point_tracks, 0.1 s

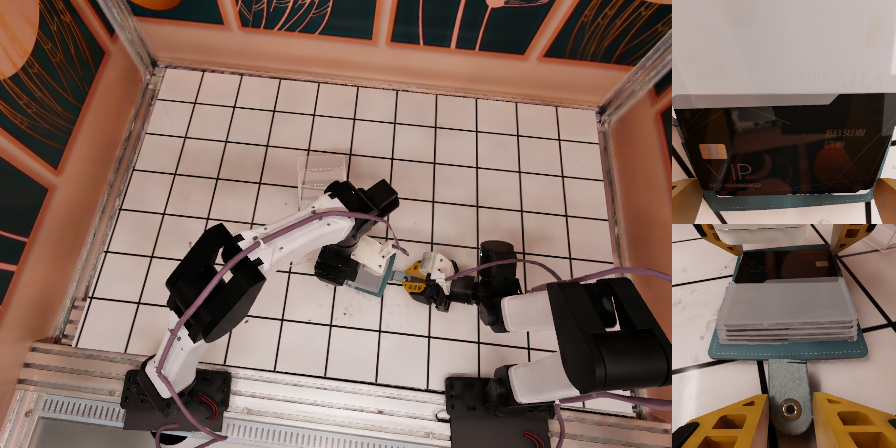R 152 115 870, -86 -11 50, 32 -87 37, 20. L 6 64 878, -7 36 93, -34 87 -36, 85. Camera 868, 1 -36 -93
0: (467.6, 289.8, 0.810)
1: (406.4, 288.1, 0.863)
2: (411.5, 270.2, 0.878)
10: (343.9, 235.6, 0.766)
11: (330.5, 277.2, 0.860)
12: (347.4, 232.6, 0.897)

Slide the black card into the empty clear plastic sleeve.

0: (467.6, 289.7, 0.810)
1: (406.6, 287.5, 0.863)
2: (411.4, 270.6, 0.877)
10: (344.4, 236.4, 0.764)
11: (330.9, 276.6, 0.859)
12: (347.3, 232.7, 0.894)
